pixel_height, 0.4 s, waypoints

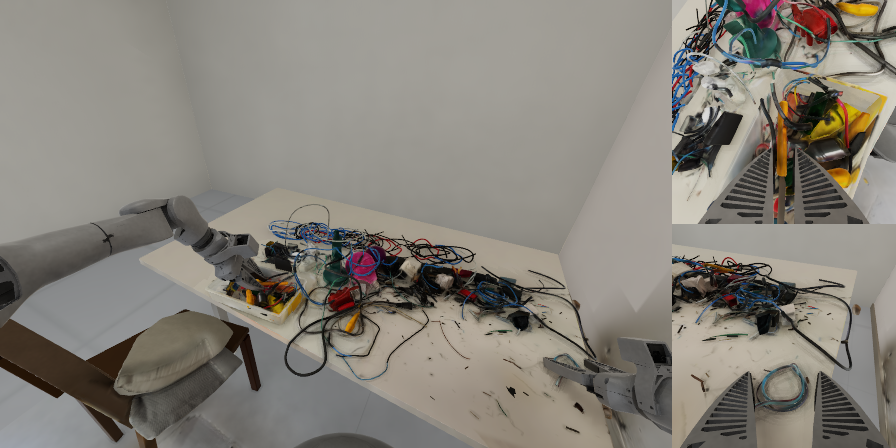R 545 597 392, 3 64 77, 100 0 -3, 84. L -230 559 630, 36 87 34, 6 34 -94, 24. Base. Camera 617, 0 49 87, 100 0 0

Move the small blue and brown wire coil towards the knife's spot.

R568365016500499501464 L261283058500501500503 B500500500
